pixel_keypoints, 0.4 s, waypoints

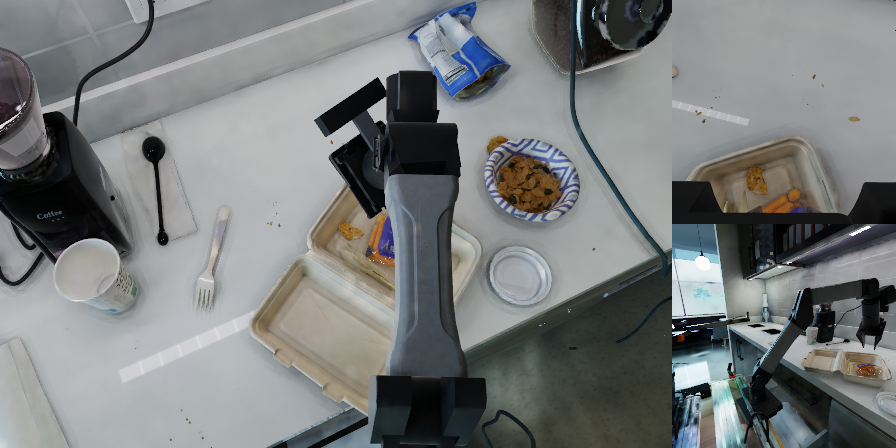R 58 -38 757, -29 -1 96, 78 -58 23, 38. Camera 776, 0 -41 -91

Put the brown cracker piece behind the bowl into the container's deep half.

R591438517552440525574421511
